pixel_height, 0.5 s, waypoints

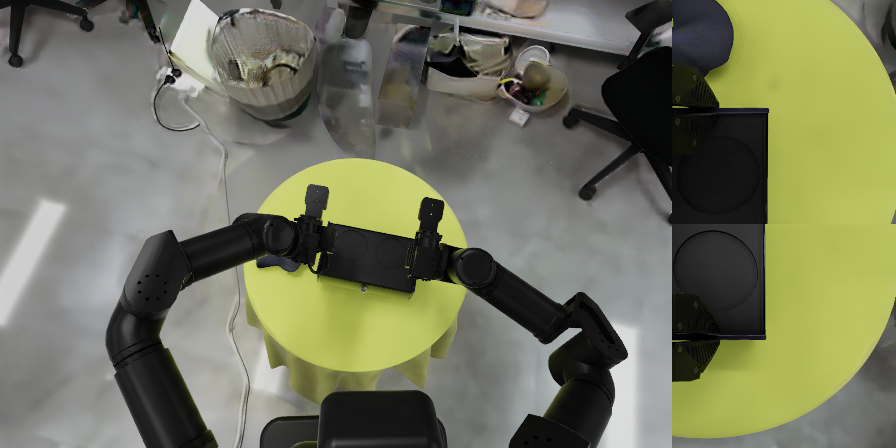R 198 1172 408, 6 96 28, 98 0 -21, 6. L -38 1169 454, 7 96 28, 98 -1 -21, 6. Camera 1279, 0 92 40, 100 1 0

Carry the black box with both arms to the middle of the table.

R410258099500510500494 L319233100499509501494
